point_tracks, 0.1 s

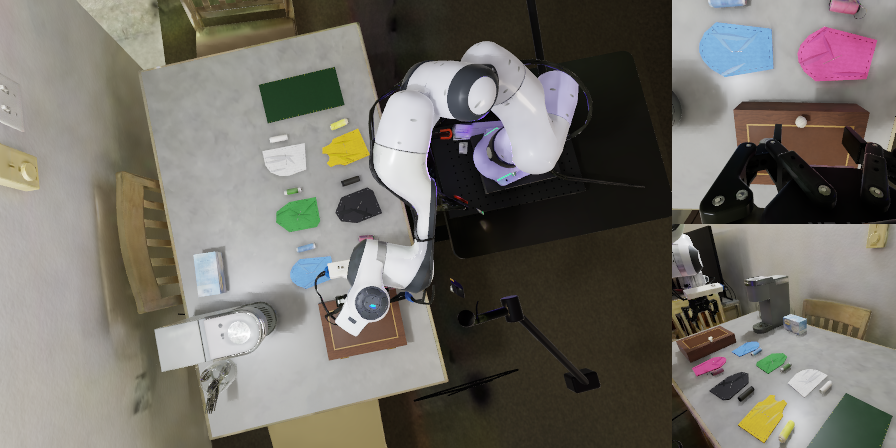R 68 201 1244, -2 12 99, 99 -17 4, 71. Camera 1414, 0 -10 -99
0: (363.6, 297.8, 1.124)
1: (344.1, 298.6, 1.242)
2: (376.1, 293.0, 1.245)

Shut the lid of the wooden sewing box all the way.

0: (366.9, 288.4, 1.098)
1: (344.6, 290.5, 1.216)
2: (383.1, 282.8, 1.218)
